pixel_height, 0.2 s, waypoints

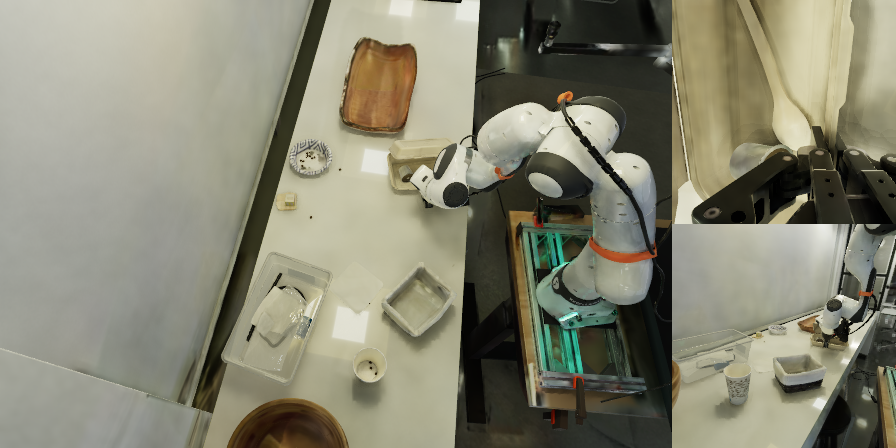R 291 1277 798, -7 81 58, 10 58 -81, 7. Camera 1303, 0 89 46, 100 0 0

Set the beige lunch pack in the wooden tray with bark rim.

R422187027500500500501
